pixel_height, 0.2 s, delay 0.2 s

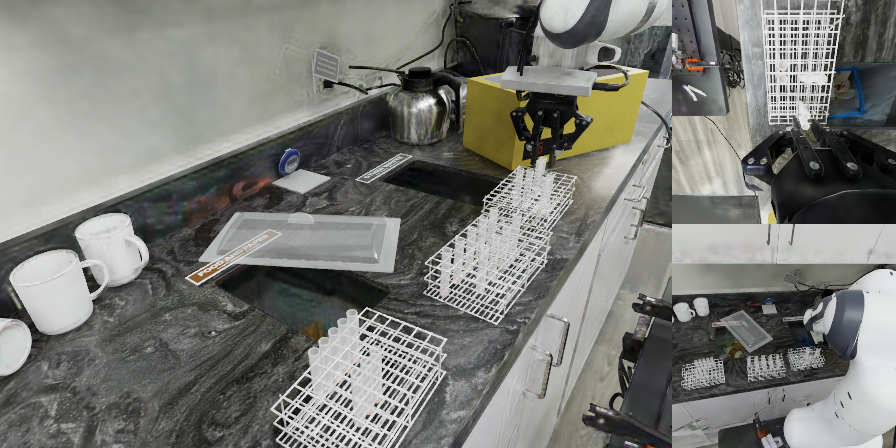R 360 339 796, 1 100 -1, -77 1 63, 27. Camera 414, -3 49 87, 100 7 0

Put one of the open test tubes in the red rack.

R544161073501500501499
